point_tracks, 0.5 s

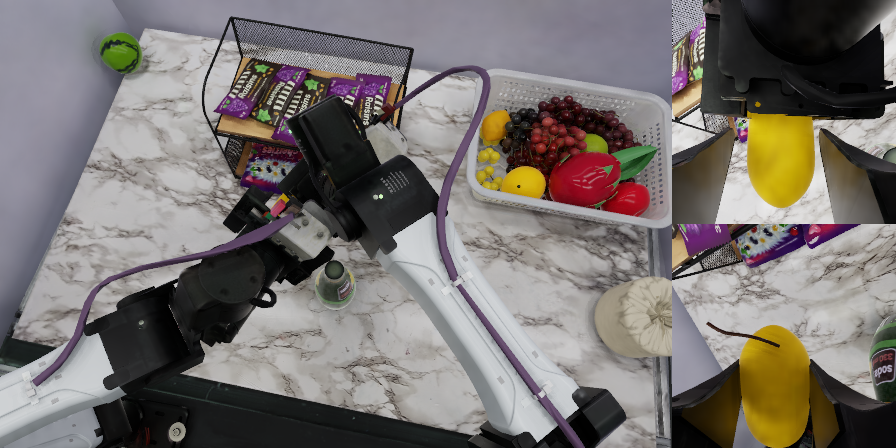R -43 -37 613, -23 -19 96, 71 64 29, 49. L -62 -13 581, 44 -68 58, 76 63 17, 70. Camera 779, -1 -33 -94
0: (322.2, 211.3, 0.498)
1: (287.6, 181.8, 0.603)
2: (323.0, 213.3, 0.623)
10: (239.2, 281.9, 0.511)
11: (315.7, 235.1, 0.588)
12: (264.2, 192.8, 0.573)

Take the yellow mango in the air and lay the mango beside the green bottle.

0: (323.2, 211.9, 0.495)
1: (293.0, 186.3, 0.602)
2: (318.7, 209.2, 0.617)
10: (238.5, 283.9, 0.518)
11: (312.4, 239.9, 0.600)
12: (262.7, 197.3, 0.584)
